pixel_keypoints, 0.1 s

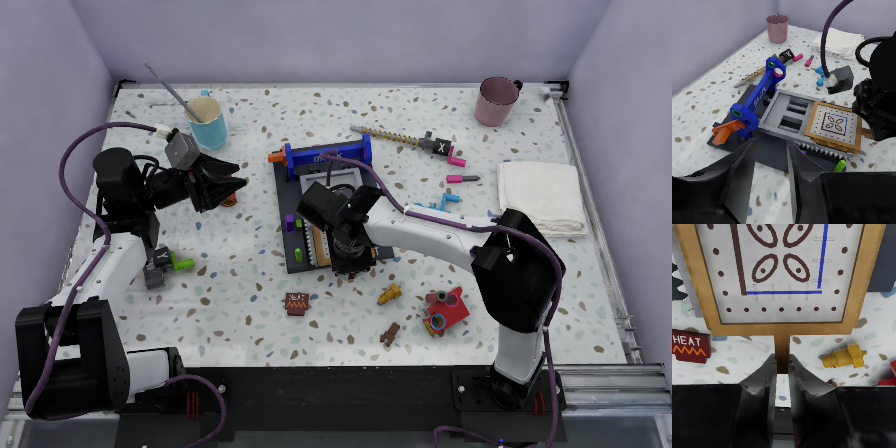R 26 94 965, -3 26 97, 99 -15 7, 12. L -177 -88 879, 86 -41 29, 50 76 -42, 27. Camera 949, 0 -48 -88

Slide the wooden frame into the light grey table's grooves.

R518542509509563508519560507 L336465500405438501396412499
